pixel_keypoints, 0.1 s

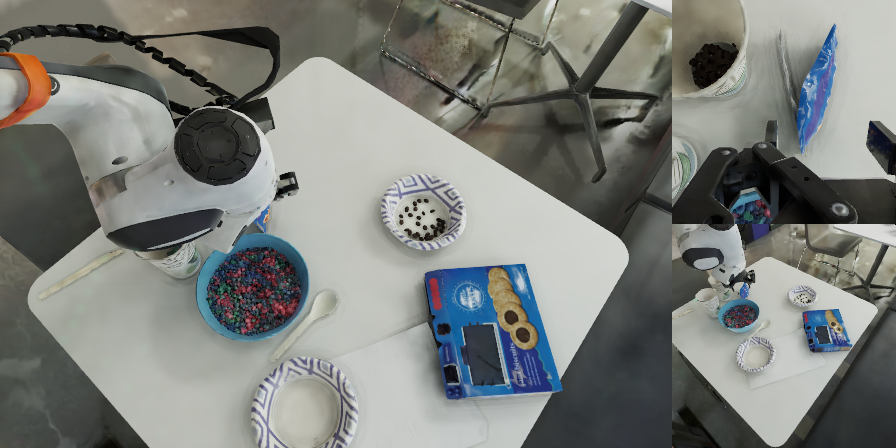R -133 -39 706, -10 7 99, 96 -25 11, 70. Camera 702, 0 -46 -89

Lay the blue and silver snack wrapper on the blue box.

R414453553397478545445460544
